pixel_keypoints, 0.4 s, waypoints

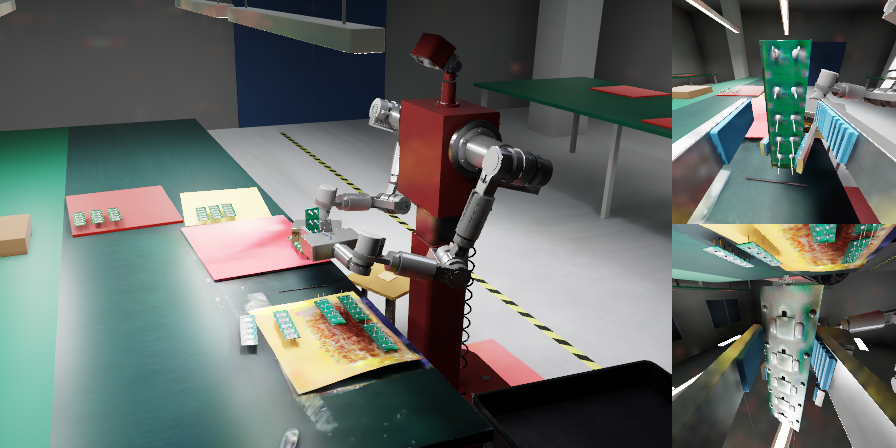R -65 64 1896, -6 34 -94, 100 2 -6, 37. L -58 16 1857, -39 -31 87, 92 -15 36, 58. Camera 860, 0 -94 -34

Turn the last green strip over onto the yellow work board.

R482512500469534499486535500 L494527509489502508467508509
